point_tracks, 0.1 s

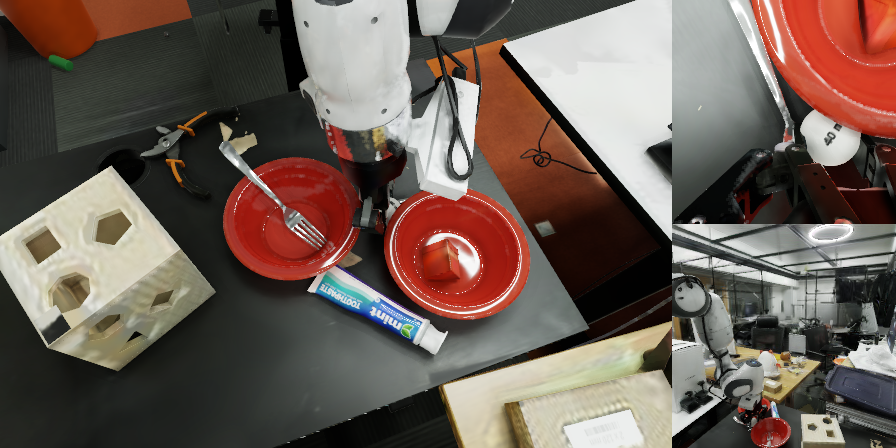R 63 -15 581, 18 48 86, -25 87 -44, 37. Camera 534, -1 -45 -89
0: (372.9, 158.6, 0.478)
1: (386.5, 195.4, 0.594)
2: (378.0, 231.6, 0.569)

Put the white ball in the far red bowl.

0: (368.1, 106.4, 0.440)
1: (383.2, 155.4, 0.556)
2: (374.4, 192.9, 0.531)
